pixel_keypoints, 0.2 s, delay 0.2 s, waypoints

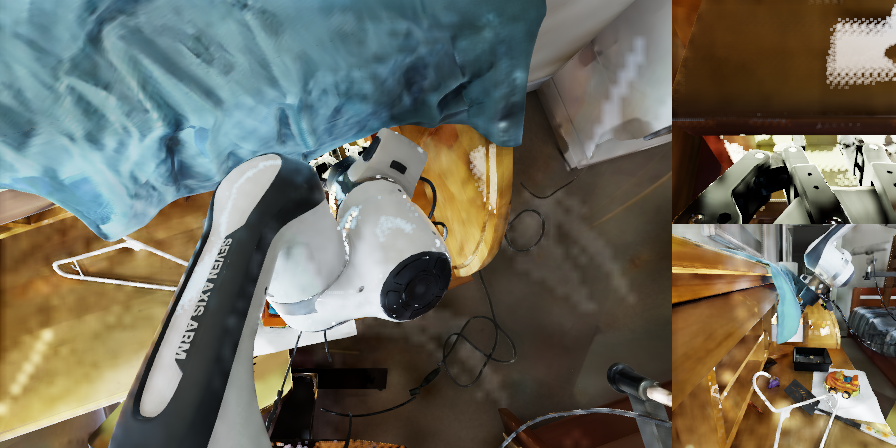R 3 -118 579, -19 -50 84, -95 31 -3, 25. Camera 773, 0 -10 -99

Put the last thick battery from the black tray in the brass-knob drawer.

R535476367528413392497428391
